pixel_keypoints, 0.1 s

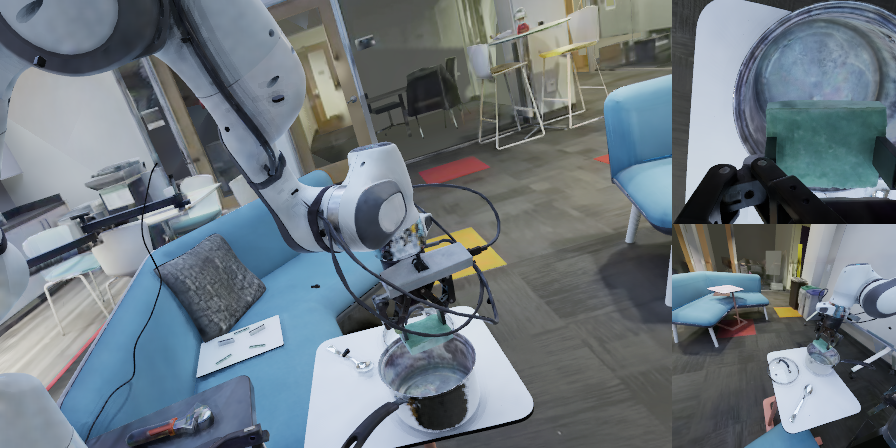R 158 191 739, 31 89 34, -93 36 -10, 69. Camera 609, -29 -90 -33

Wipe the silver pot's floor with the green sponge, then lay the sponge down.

R563573484592653481567669485
